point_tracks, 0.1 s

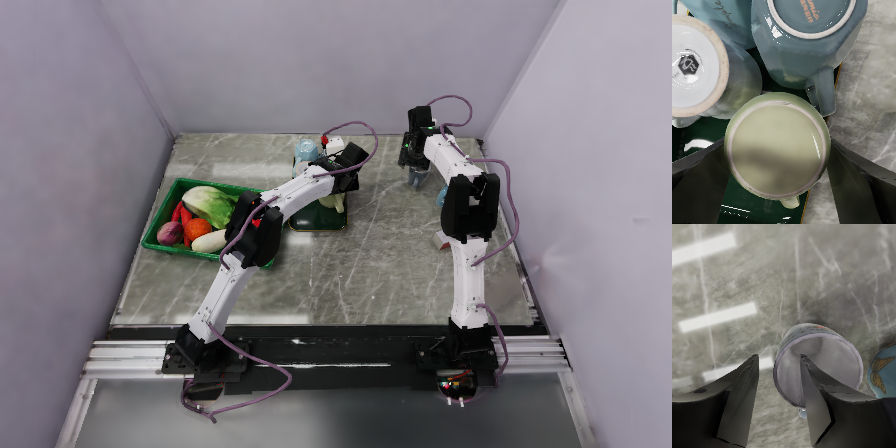R 246 -194 1043, 11 -5 99, 97 21 -10, 42. L -14 -122 998, -19 -23 96, 97 -18 14, 86. Camera 863, 2 -51 -86
0: (416.0, 159.2, 0.924)
1: (401.5, 163.1, 1.046)
2: (420.4, 166.8, 1.040)
10: (338.9, 190.2, 0.884)
11: (347.9, 182.5, 1.006)
12: (314.9, 188.1, 0.991)

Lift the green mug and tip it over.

0: (416.3, 158.7, 0.921)
1: (401.7, 162.7, 1.043)
2: (420.7, 166.4, 1.037)
10: (338.3, 190.5, 0.882)
11: (341.0, 183.9, 1.001)
12: (320.7, 187.3, 0.992)
